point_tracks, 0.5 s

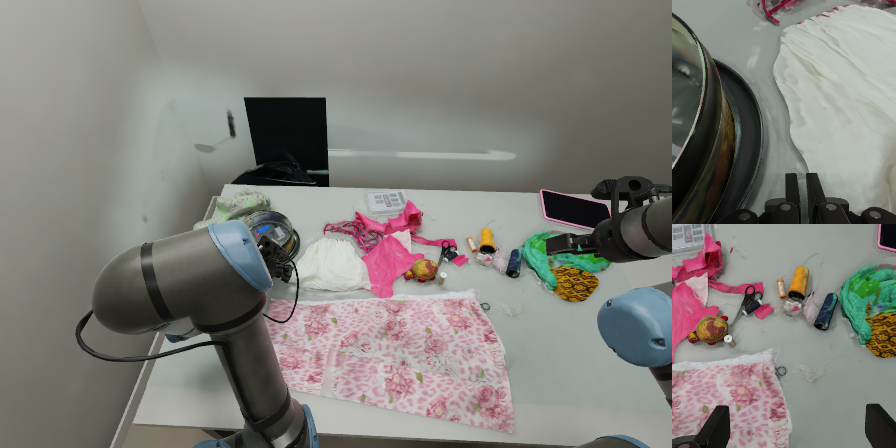R 471 56 677, 4 24 97, 100 4 -6, 88. L -158 148 1123, 44 13 89, 76 47 -44, 9. Camera 961, 0 -66 -75
0: (617.0, 240.5, 0.561)
1: (543.6, 250.7, 0.680)
2: (599.3, 253.1, 0.674)
10: (266.1, 268.2, 1.016)
11: (291.6, 271.0, 1.117)
12: (285.5, 266.4, 1.130)

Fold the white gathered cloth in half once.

0: (617.0, 240.5, 0.561)
1: (543.6, 250.6, 0.680)
2: (599.3, 253.0, 0.674)
10: (272.7, 252.0, 0.996)
11: (292.5, 263.5, 1.097)
12: (287.9, 260.7, 1.106)
